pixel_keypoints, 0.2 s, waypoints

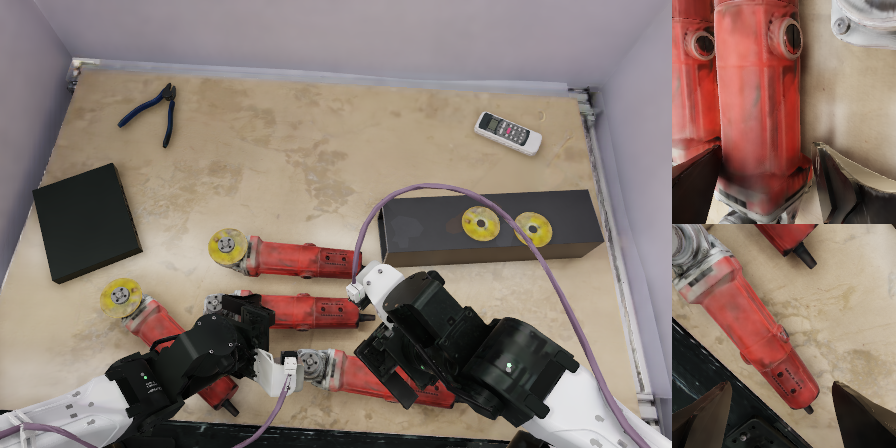R 99 180 656, -33 10 94, 68 -66 31, 73. L -132 158 779, 55 -19 82, -5 97 26, 70. Camera 822, 2 -41 -91

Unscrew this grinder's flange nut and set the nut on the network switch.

R619716500548732499592654501 L353696449405694460404621479
